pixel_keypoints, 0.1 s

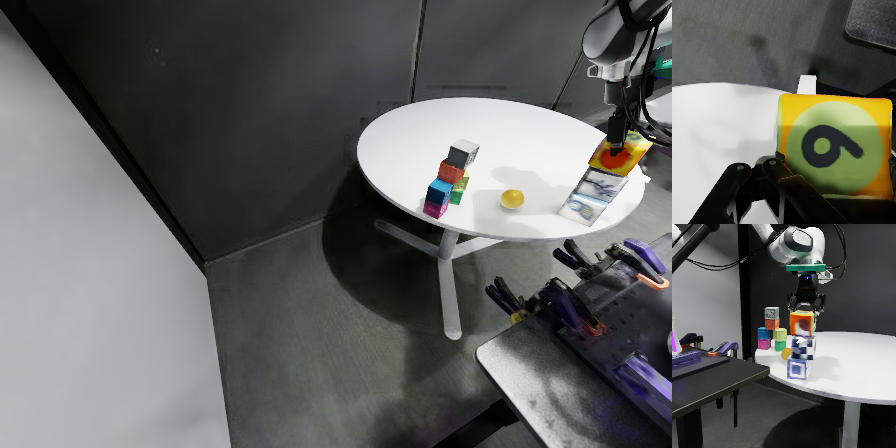R 698 -186 657, 34 84 42, -75 51 -42, 71. Camera 598, -7 -70 -71

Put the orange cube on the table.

R803268453800345443794356467
